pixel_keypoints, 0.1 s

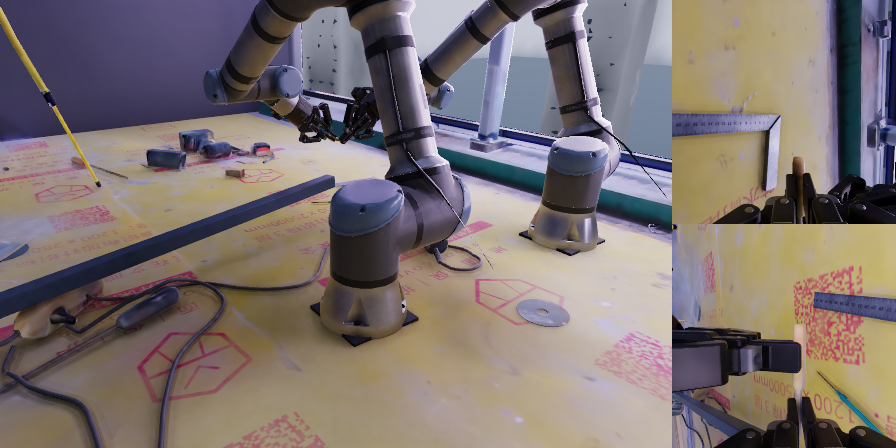R 22 -242 1384, -66 73 -15, 52 59 61, 7. L -13 -253 1409, 67 41 63, 52 -85 0, 9. Camera 477, 0 -92 -39

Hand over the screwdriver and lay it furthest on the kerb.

R535330500506370502509377498 L466336500497366500494374500
